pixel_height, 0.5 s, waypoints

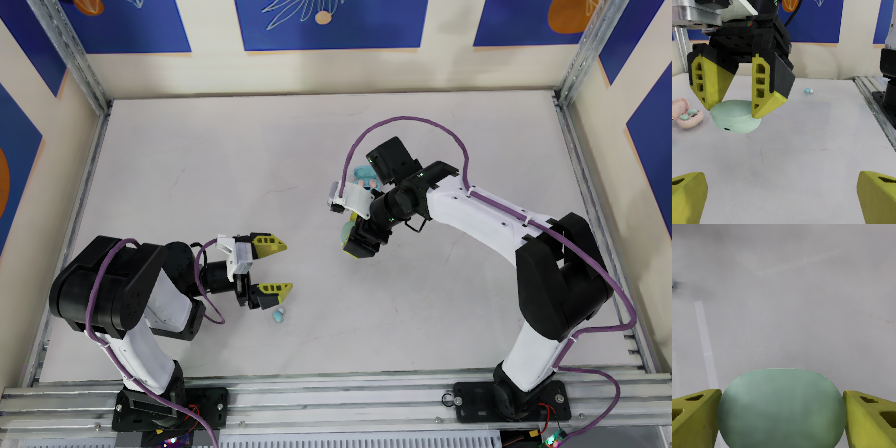R 18 845 476, -57 82 7, 22 7 97, 60. L -106 827 396, 98 1 17, 17 -1 -98, 73. Camera 959, -1 86 51, 100 2 0

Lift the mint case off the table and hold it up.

R329246162505463516495 L285267131500500500501
